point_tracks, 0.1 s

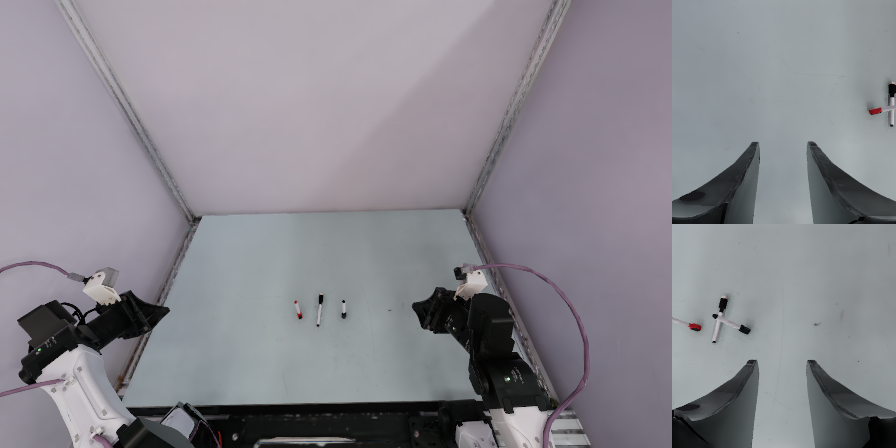R 210 192 675, -28 -36 89, 93 13 35, 36. L -433 209 688, 21 -31 93, 92 -27 -30, 33. Camera 864, -3 -67 -74
0: (458.0, 341.7, 0.568)
1: (414.7, 304.5, 0.665)
2: (434.1, 305.3, 0.685)
10: (110.5, 345.6, 0.577)
11: (165.3, 308.4, 0.680)
12: (149.3, 312.4, 0.696)

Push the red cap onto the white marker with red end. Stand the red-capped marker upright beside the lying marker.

0: (456.9, 339.6, 0.573)
1: (413.7, 301.4, 0.666)
2: (432.6, 302.0, 0.687)
10: (110.5, 345.6, 0.577)
11: (165.3, 308.3, 0.680)
12: (149.2, 312.3, 0.696)
